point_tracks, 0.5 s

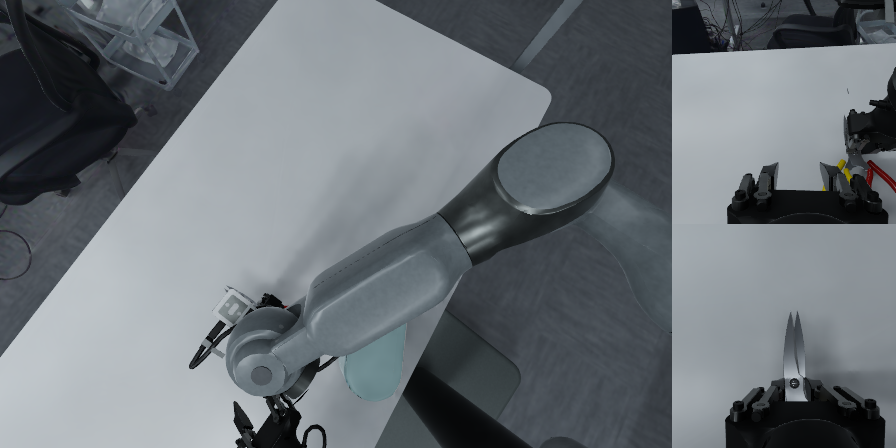R -162 180 686, -28 12 95, 57 -77 26, 24. L -150 284 565, -60 -26 76, 58 -80 18, 49. Camera 762, 2 -21 -98
0: (260.8, 321.5, 0.571)
1: (249.8, 321.3, 0.680)
2: (263.7, 302.9, 0.692)
10: (280.5, 447.9, 0.474)
11: (259.2, 375.3, 0.571)
12: (233.6, 411.7, 0.558)

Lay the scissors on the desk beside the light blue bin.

0: (257.1, 300.6, 0.535)
1: (251.2, 296.0, 0.648)
2: (257.7, 287.5, 0.653)
10: (312.4, 403.7, 0.480)
11: (286.3, 338.7, 0.577)
12: (261.2, 374.2, 0.564)
